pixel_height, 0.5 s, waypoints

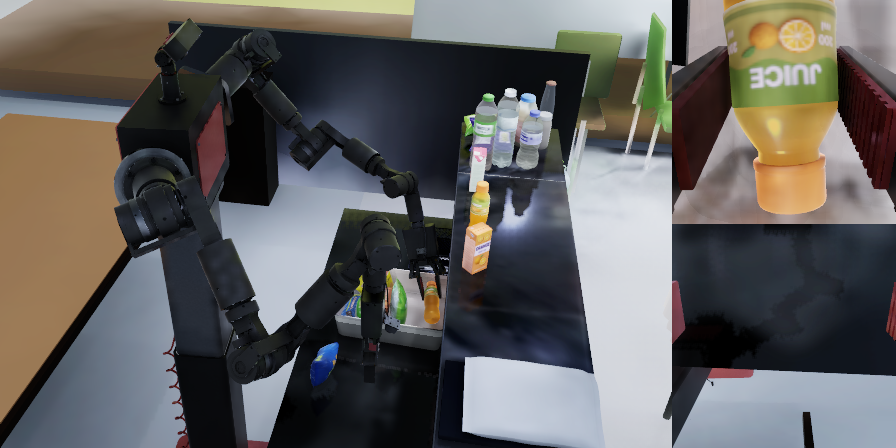R 76 1134 1120, 1 100 1, -14 1 -99, 86. L 293 1442 1727, 21 90 -39, -94 29 16, 43. Camera 1513, 0 56 83, 100 0 0

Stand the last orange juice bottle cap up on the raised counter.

R372366379500500500500 L431285110500500499490
